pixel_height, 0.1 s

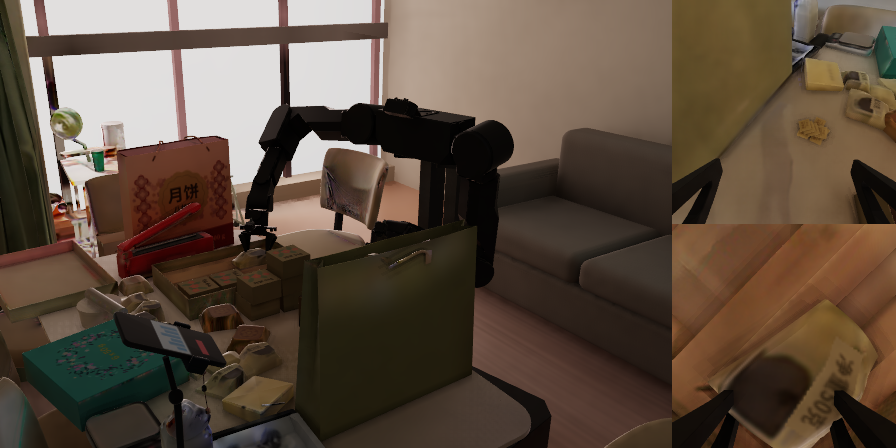R -245 804 1922, -6 95 -32, -98 0 18, 60. L 88 680 1468, -40 42 -81, -90 0 44, 99. Base. Camera 848, 0 34 94, 100 0 0

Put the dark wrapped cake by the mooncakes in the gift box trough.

R258255042501500499493 L373281167500500500499 B500500500
